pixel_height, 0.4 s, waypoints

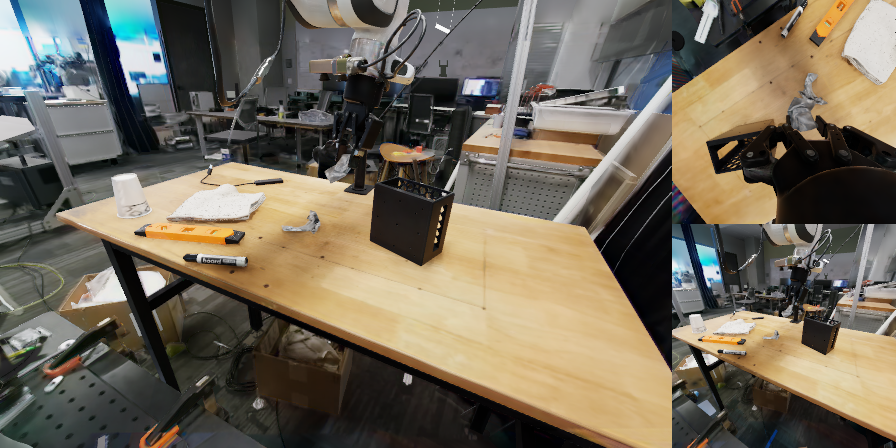R 26 155 617, -20 97 -12, -52 0 85, 49. Camera 322, 1 44 90, 100 -3 0

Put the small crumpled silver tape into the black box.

R419145214520483472489
